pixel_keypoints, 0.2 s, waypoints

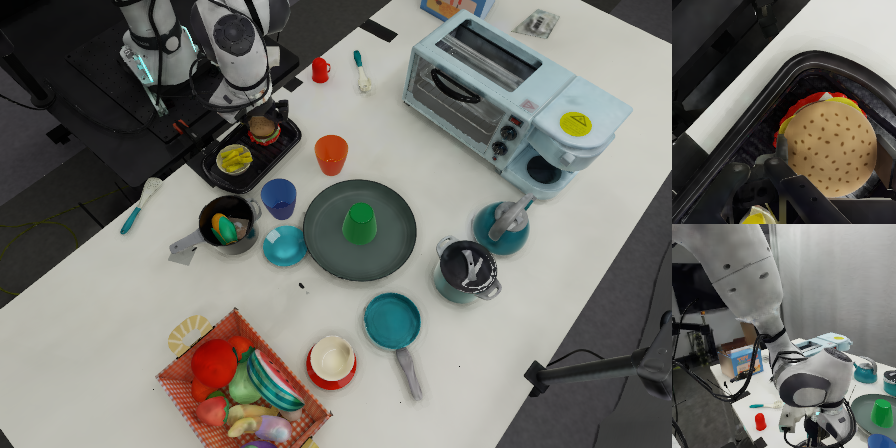R -179 -243 1049, -3 21 98, 100 -4 4, 62. Camera 880, 1 -45 -89

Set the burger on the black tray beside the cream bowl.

R423322501421357501439356500
